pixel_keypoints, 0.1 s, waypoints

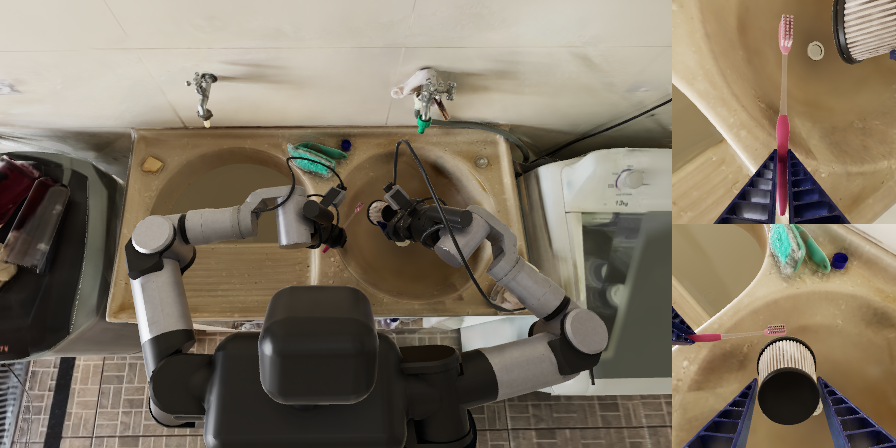R 131 -25 1081, -50 -20 84, 67 -70 23, 59. L -4 35 1101, 32 14 94, 84 42 -35, 11. Camera 1128, 1 -30 -95

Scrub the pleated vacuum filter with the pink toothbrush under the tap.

R569515487532514492547490488 L469523491488533495482528490
